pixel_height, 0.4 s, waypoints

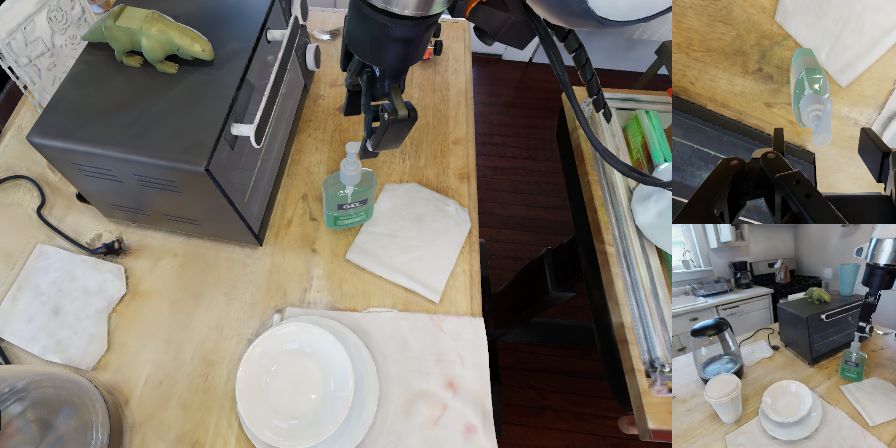R 31 377 311, -12 99 -3, 26 0 -97, 58. Camera 574, 1 89 46, 100 -1 0

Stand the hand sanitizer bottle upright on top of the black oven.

R352171125500502501499
